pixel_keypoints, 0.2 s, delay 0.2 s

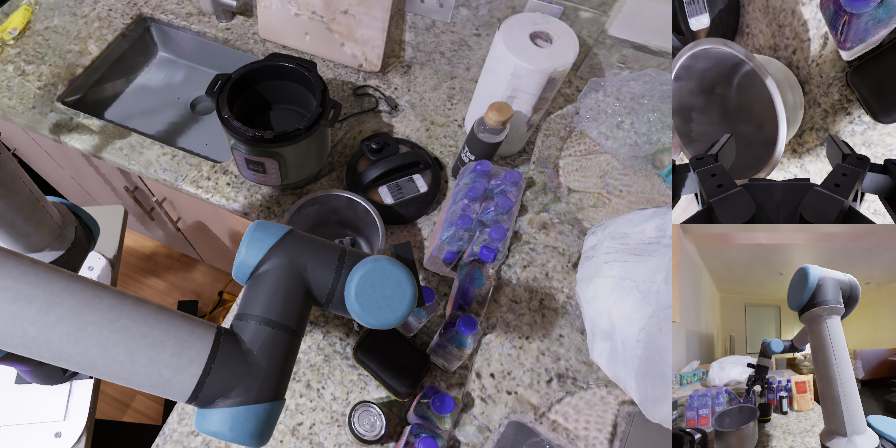R 21 97 730, -9 9 99, 22 97 -7, 80. Camera 878, 0 -45 -89

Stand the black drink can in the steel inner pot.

R525599496506554497523634496
